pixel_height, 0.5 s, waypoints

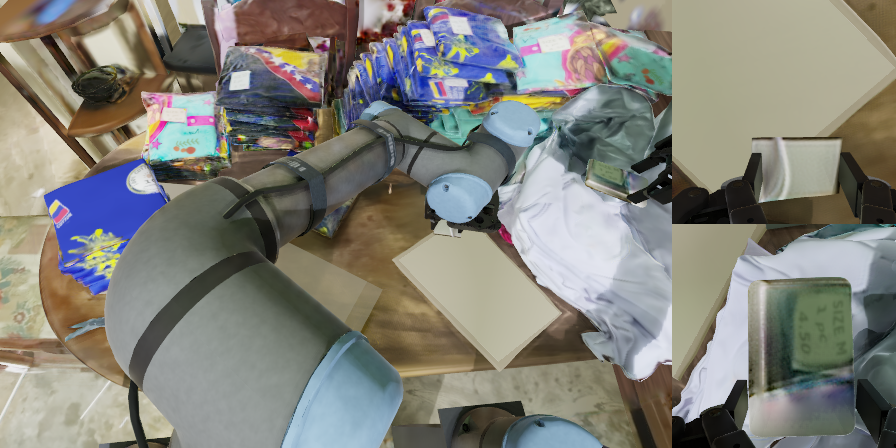R 581 534 394, -23 97 11, 46 0 89, 73. L 266 678 376, 0 100 -1, -99 0 13, 54. Camera 766, 3 87 48, 100 -4 0

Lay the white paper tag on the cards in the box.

R635184232500500500482 L457183076500524500491
